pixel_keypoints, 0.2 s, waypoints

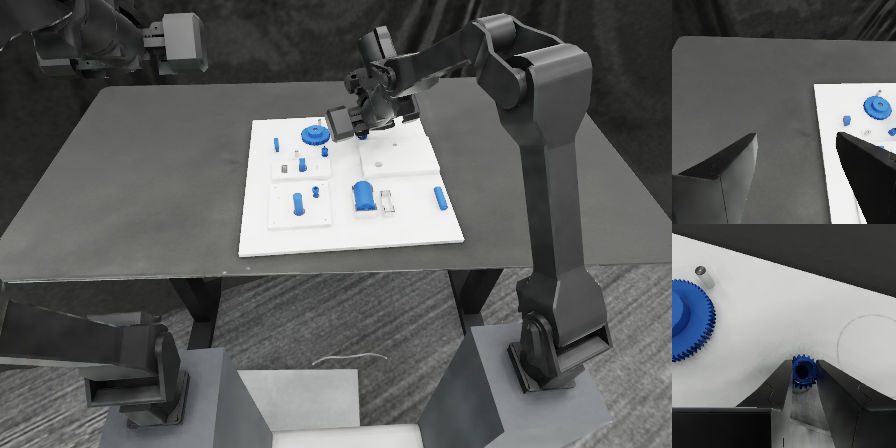R 58 -205 833, -22 10 97, 92 -30 24, 12. L -253 -217 529, -4 -14 99, 100 -6 3, 49. Camera 533, -1 -65 -76

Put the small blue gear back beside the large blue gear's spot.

R545325500517361498537354502 L267217500343260500288264500
